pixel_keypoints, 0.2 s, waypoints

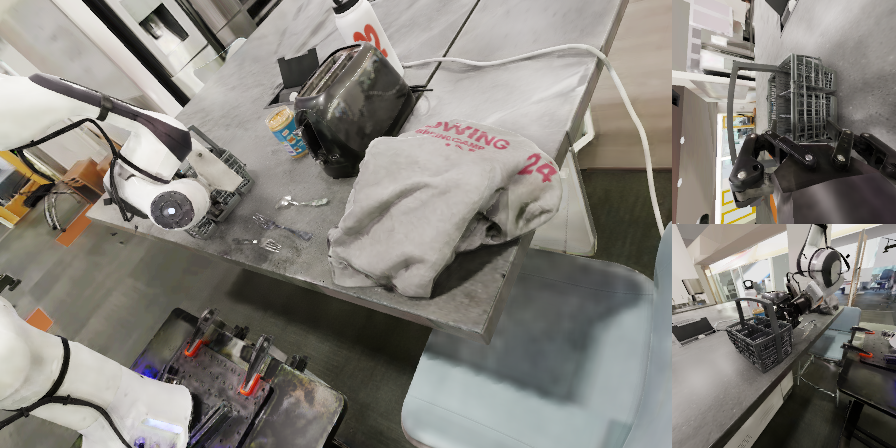R -332 -85 1058, -15 -18 97, 74 63 24, 88. Camera 509, -52 -61 -60

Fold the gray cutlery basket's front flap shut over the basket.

R371463530359428523395472529
